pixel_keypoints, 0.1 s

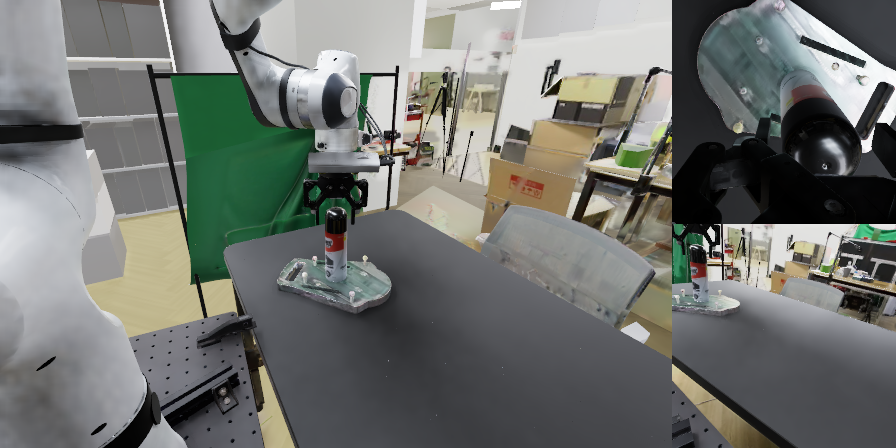R -1 -4 740, -1 90 43, -100 1 -5, 76. Camera 491, 0 -90 -43

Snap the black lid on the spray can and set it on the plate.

R500420500523494501477496501
